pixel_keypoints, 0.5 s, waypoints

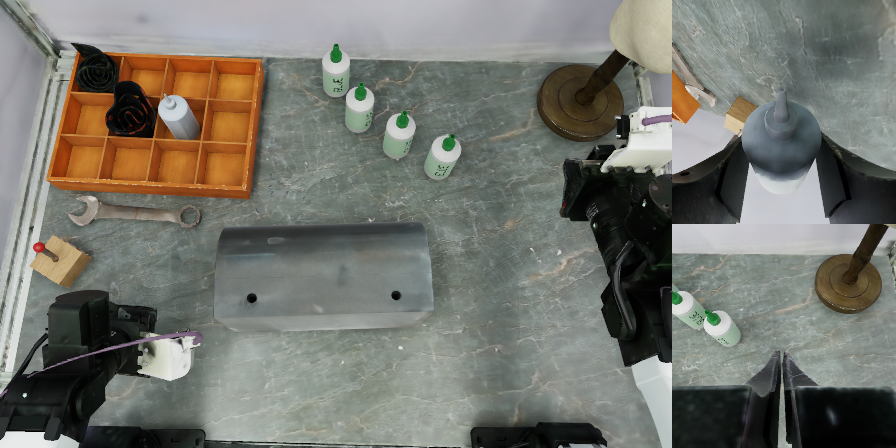R 311 -79 654, 1 -79 62, 100 0 -1, 0. L -351 152 772, -8 -13 99, -13 98 12, 51. Camera 866, 0 -29 -96

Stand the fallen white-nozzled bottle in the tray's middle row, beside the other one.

R766520500 L226648444279604447275576448
